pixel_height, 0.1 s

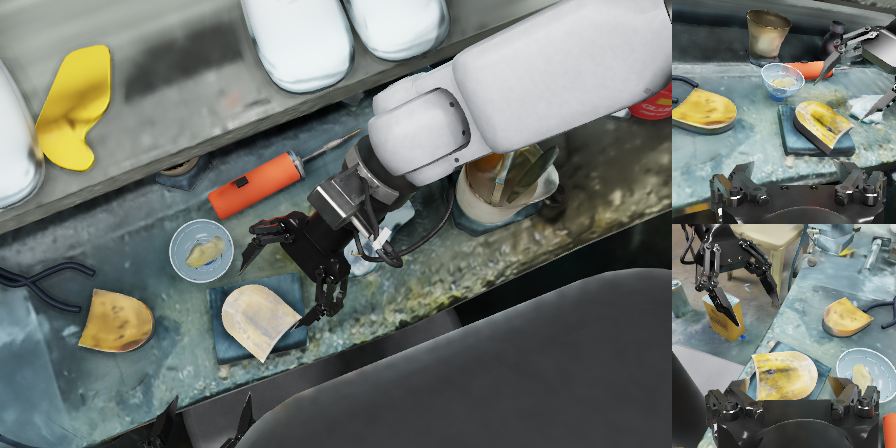R -78 956 103, -53 71 -47, -68 -3 73, 87. L -141 974 -9, 13 61 78, 97 -26 4, 88. Camera 1024, 0 98 20, 100 0 0

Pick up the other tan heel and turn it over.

R270296082500500500501 L212399050500500500500
